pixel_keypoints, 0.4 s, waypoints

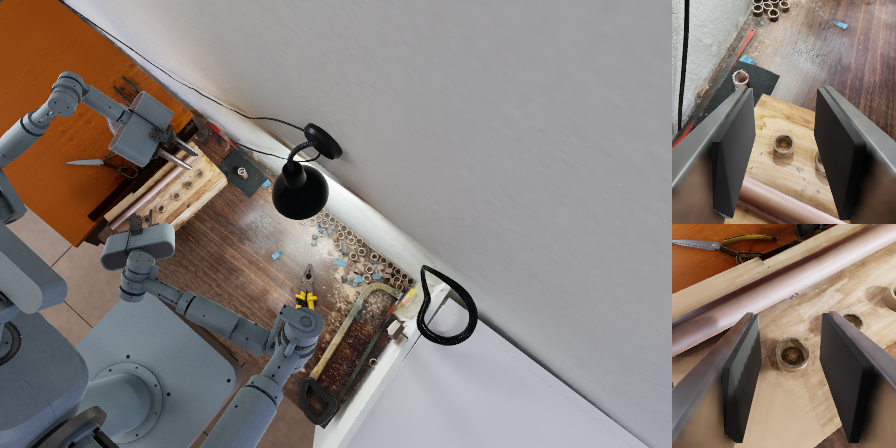R -486 -15 1285, -23 -50 84, 96 -23 13, 33. L -369 -162 1272, 64 45 62, -34 89 -29, 32. Camera 1382, 2 -21 -98

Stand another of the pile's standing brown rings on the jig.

R305541431297504436321496437 L312364500
